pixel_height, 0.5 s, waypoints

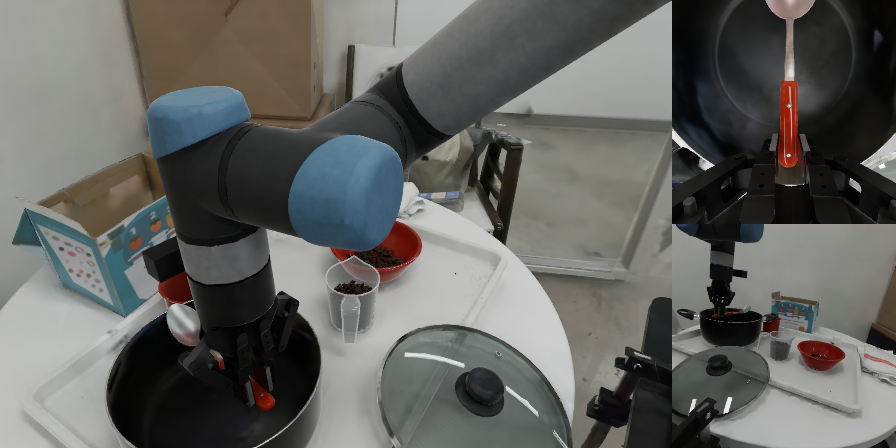R -87 418 333, 6 100 -6, 69 0 72, 16. Camera 544, 0 55 84, 100 0 0

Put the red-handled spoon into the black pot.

R259408082500500499484
